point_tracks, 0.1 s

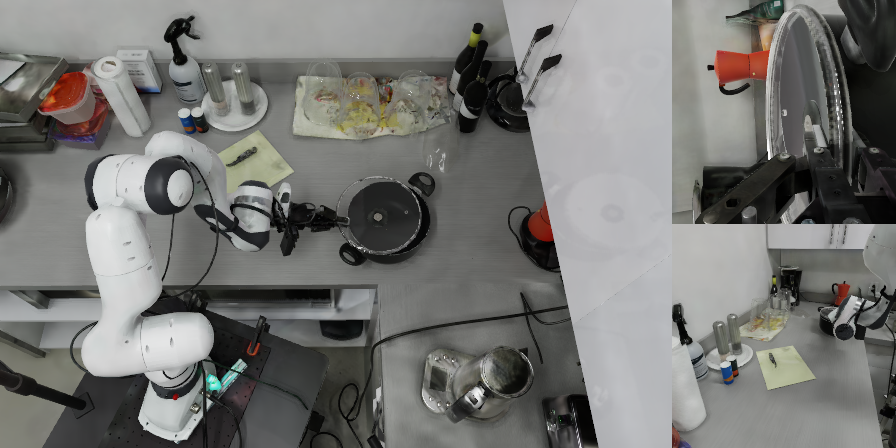R 24 -4 1514, 97 13 21, -25 43 87, 16. Camera 1474, 0 -45 -89
0: (303.0, 217.0, 1.489)
1: (346.2, 219.7, 1.498)
2: (342.9, 225.3, 1.530)

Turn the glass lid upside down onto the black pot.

0: (303.1, 218.5, 1.494)
1: (345.3, 222.6, 1.512)
2: (343.4, 225.6, 1.529)
